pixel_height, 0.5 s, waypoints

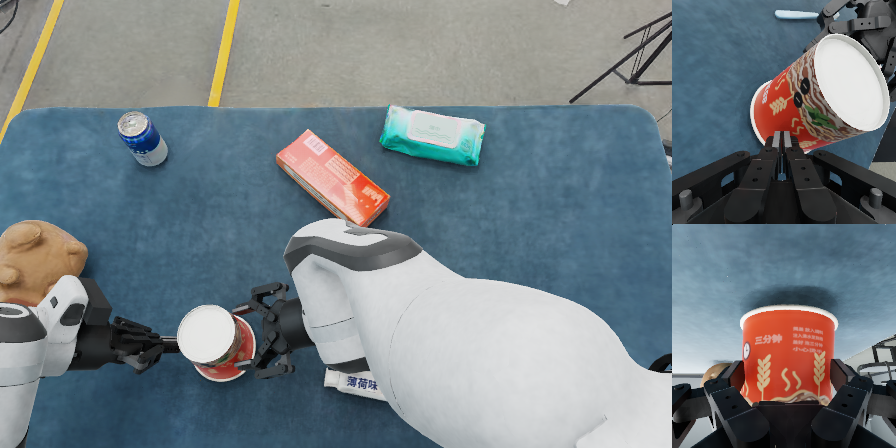R -147 779 129, -83 56 -9, 11 0 -99, 76. L -259 778 117, 68 73 9, 62 -51 -60, 1. Camera 859, 1 92 39, 100 -1 0

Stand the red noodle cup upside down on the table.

R238338077501499500499 L174346080499501498499
